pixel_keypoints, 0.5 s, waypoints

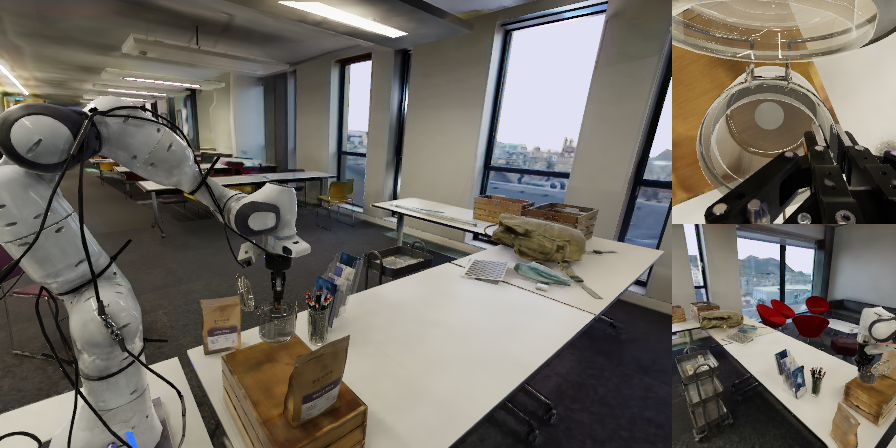R -165 229 924, -7 97 24, -19 -25 95, 11. Camera 717, 3 -97 -26

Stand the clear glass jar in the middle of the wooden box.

R443583383445652395442646383
